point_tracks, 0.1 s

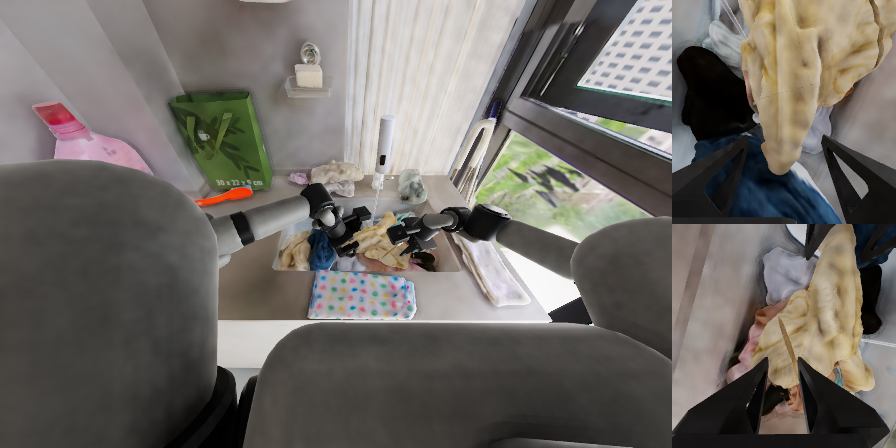R 196 73 611, -37 57 73, -32 -82 48, 35. L 32 65 651, 34 54 77, 41 65 -64, 89. Base. Camera 471, 0 -70 -71
0: (428.3, 225.7, 0.523)
1: (404.8, 256.2, 0.597)
2: (396.2, 240.4, 0.624)
10: (332.7, 224.2, 0.558)
11: (353.6, 256.9, 0.616)
12: (338.9, 232.7, 0.686)
base: (0.000, 0.000, 0.000)

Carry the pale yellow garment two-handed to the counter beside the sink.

0: (427.2, 227.8, 0.528)
1: (404.2, 258.0, 0.602)
2: (395.5, 242.0, 0.629)
10: (333.1, 227.3, 0.566)
11: (353.7, 259.4, 0.622)
12: (339.1, 235.4, 0.693)
